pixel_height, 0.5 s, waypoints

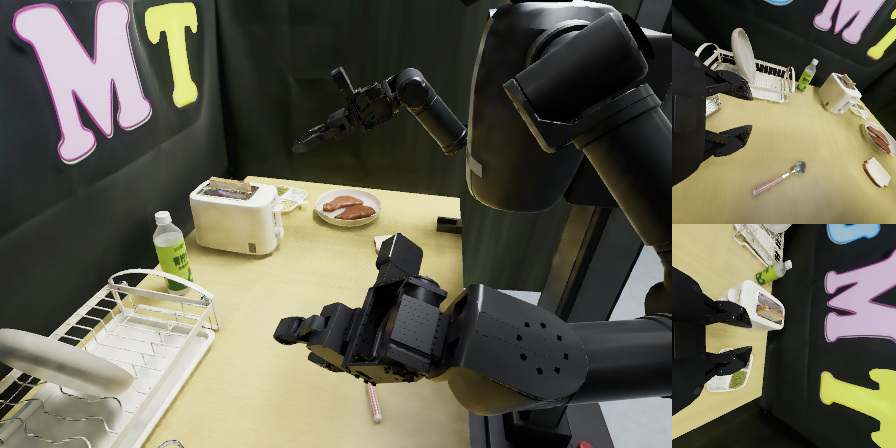R -109 404 1074, -88 48 7, 9 0 100, 36. L -57 465 412, -51 68 52, 78 62 -6, 48. Camera 662, 0 52 85, 100 0 0

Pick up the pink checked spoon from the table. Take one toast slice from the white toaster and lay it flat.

R258156258495514468499 L318356174469552526499
